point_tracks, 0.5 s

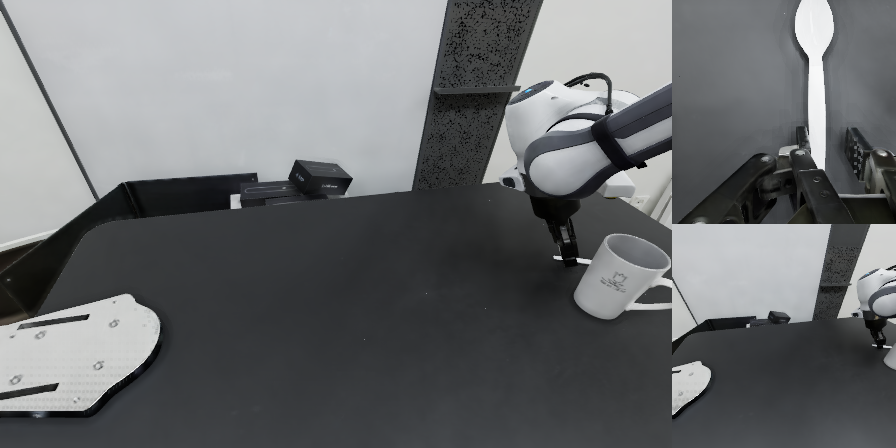R 466 63 662, 47 79 40, -31 57 -76, 32. Camera 463, 2 -79 -61
0: (556.1, 206.9, 0.614)
1: (565.3, 247.5, 0.681)
2: (571.1, 264.0, 0.642)

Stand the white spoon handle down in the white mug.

0: (555.3, 207.2, 0.618)
1: (563.1, 247.2, 0.687)
2: (568.6, 263.8, 0.648)
